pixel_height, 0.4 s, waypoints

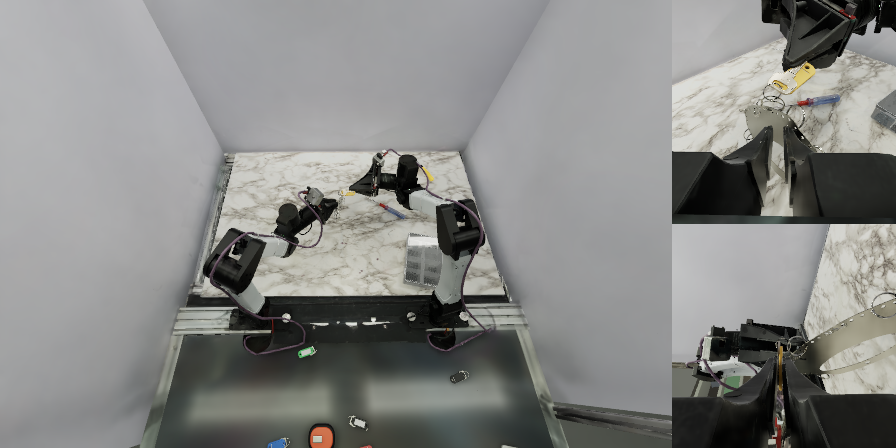R 64 744 576, -98 7 18, 10 98 16, 3. L -3 776 534, 76 -7 64, 64 -6 -76, 9. Camera 952, 0 87 50, 100 0 0

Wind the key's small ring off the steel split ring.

R354186216499499500497 L332201193511486510499
